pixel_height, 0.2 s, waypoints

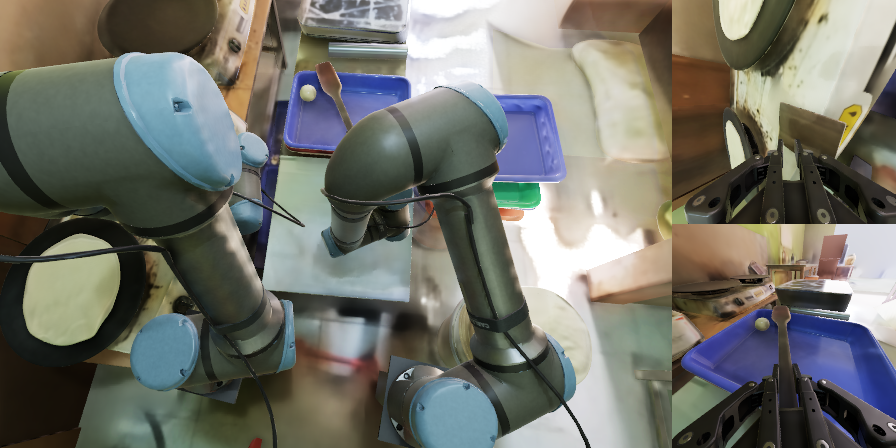R 32 870 601, -27 47 84, 95 0 30, 23. L -392 834 347, -68 72 -13, 71 70 12, 20. Camera 965, -2 93 36, 100 2 0

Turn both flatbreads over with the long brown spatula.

R353133095500500500477 L188214130499500503499
